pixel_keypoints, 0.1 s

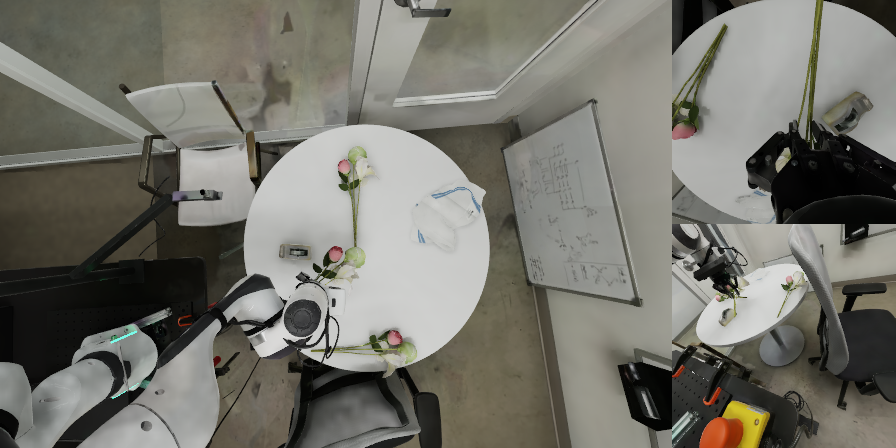R -63 197 831, 0 6 100, -66 -75 4, 31. Camera 961, 0 -7 -100

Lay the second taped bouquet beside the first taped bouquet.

R493613508495605507492596506
